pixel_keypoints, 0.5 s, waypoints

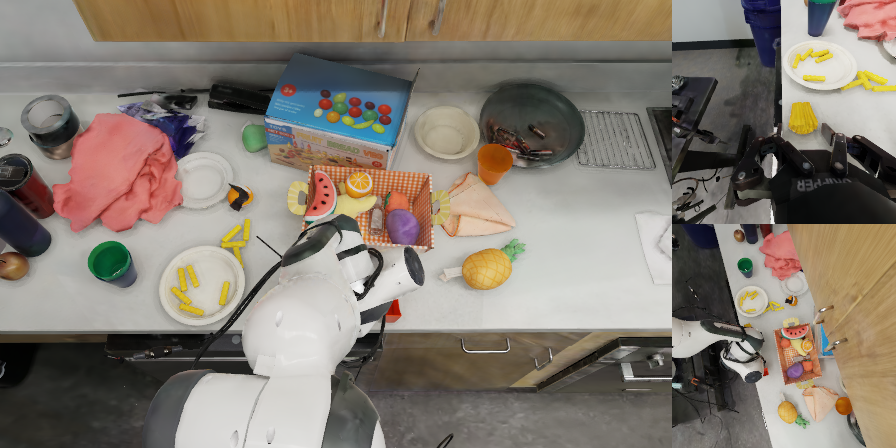R -111 180 1098, -70 32 63, 0 -89 46, 72. Camera 1073, 0 -46 -89

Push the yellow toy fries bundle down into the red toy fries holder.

R487607500447658502449598499
